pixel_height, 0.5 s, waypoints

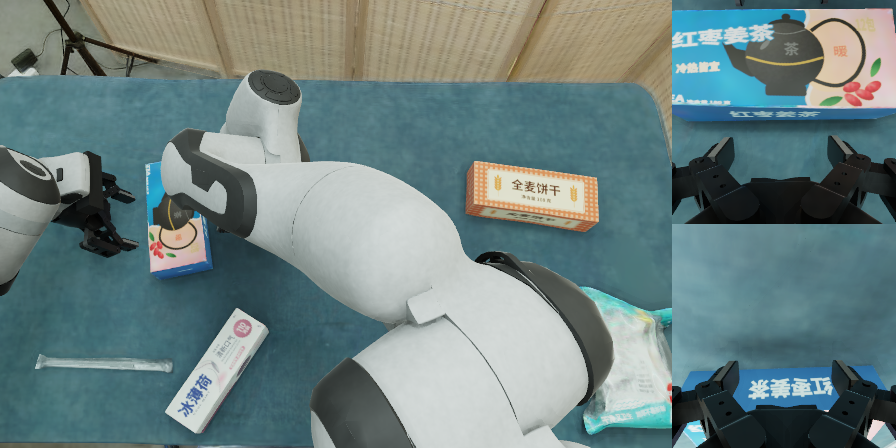R -200 817 348, -39 91 -12, 21 -4 -98, 81. L -357 817 317, 42 91 8, 21 -1 -98, 83. Camera 852, 1 93 36, 100 -1 0

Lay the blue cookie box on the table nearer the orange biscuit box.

R205209021503499504501 L148219021502499498501
